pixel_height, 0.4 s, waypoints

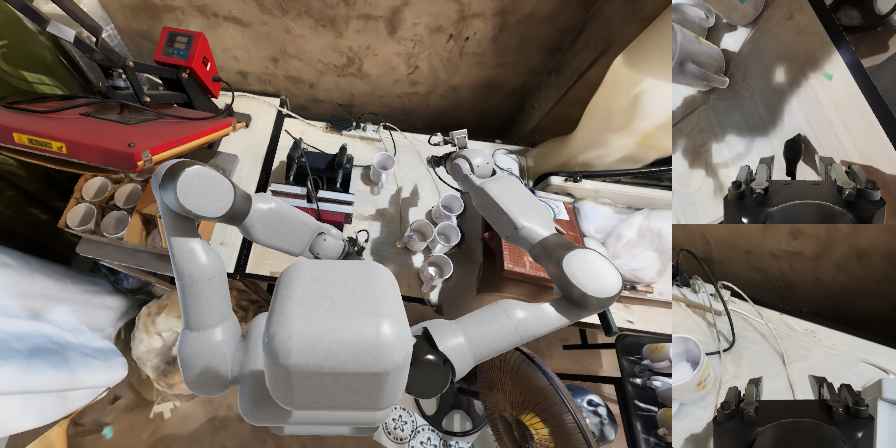R 350 935 624, -1 79 62, 98 -12 18, 50. L 75 1039 311, 33 93 19, -52 34 -78, 46. Camera 1108, 1 93 37, 100 -1 0

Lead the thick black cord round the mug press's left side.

R436157174500500500499 L358255028502506501492
